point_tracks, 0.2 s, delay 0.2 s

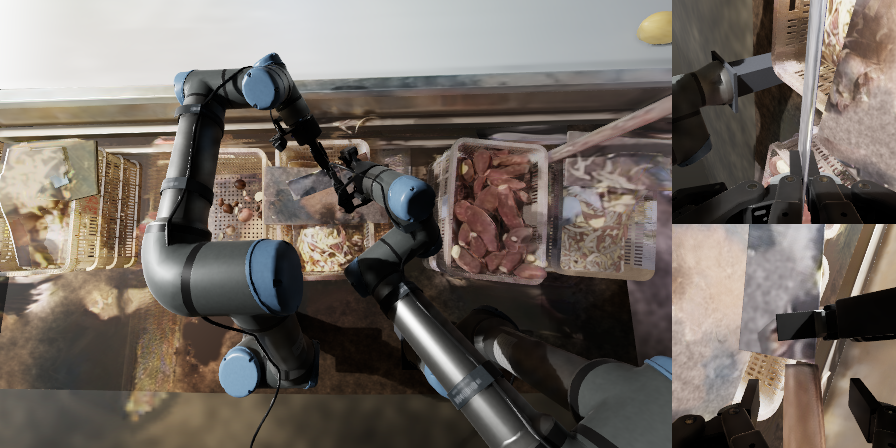R 31 -159 692, -35 -38 85, -41 -76 -51, 62. L -14 -150 729, 48 73 49, -10 -51 86, 4. Camera 1171, -3 -12 -99
0: (366.5, 177.0, 0.590)
1: (352.4, 180.0, 0.713)
2: (341.2, 154.5, 0.671)
10: (310.0, 137.4, 0.670)
11: (331.1, 172.4, 0.739)
12: (331.8, 175.1, 0.719)

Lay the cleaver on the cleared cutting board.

0: (364.8, 176.2, 0.601)
1: (351.1, 179.5, 0.725)
2: (340.3, 154.2, 0.683)
10: (310.0, 137.4, 0.670)
11: (331.1, 172.6, 0.738)
12: (331.7, 174.8, 0.720)
